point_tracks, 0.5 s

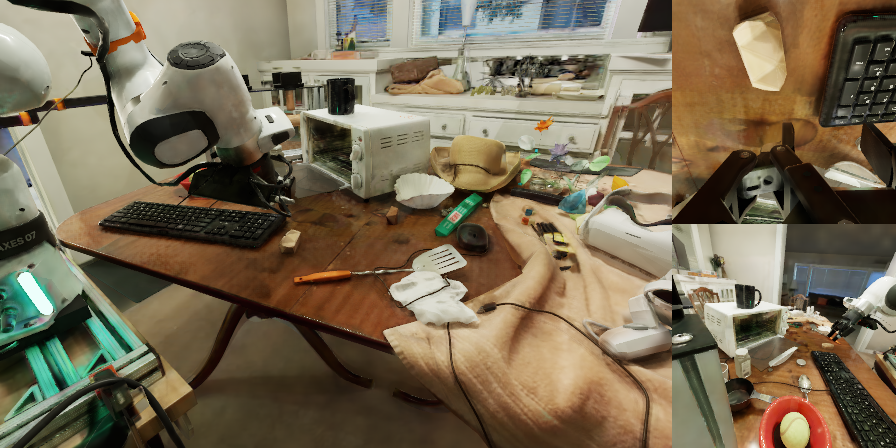R -135 -43 736, 12 51 85, -95 -19 25, 54. Camera 378, -4 -89 -45
0: (253.5, 166.7, 0.633)
1: (288.0, 206.6, 0.726)
2: (256.3, 200.6, 0.745)

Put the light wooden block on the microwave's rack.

0: (260.1, 172.5, 0.579)
1: (297.1, 210.7, 0.678)
2: (261.1, 208.4, 0.690)
